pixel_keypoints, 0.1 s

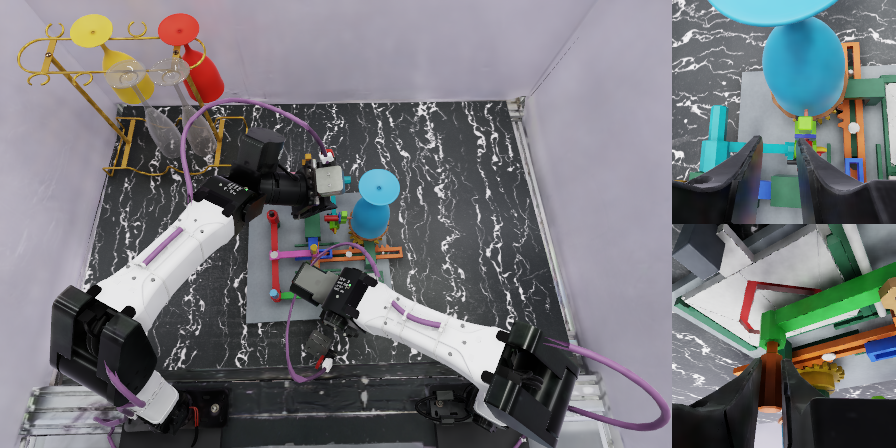R 43 143 763, 5 25 97, -87 -46 16, 15. L -6 -50 719, 86 3 50, 9 98 -20, 26. Camera 839, 1 -37 -93

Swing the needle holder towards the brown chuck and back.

R521595500524605502516598498 L434467499492492500490456505
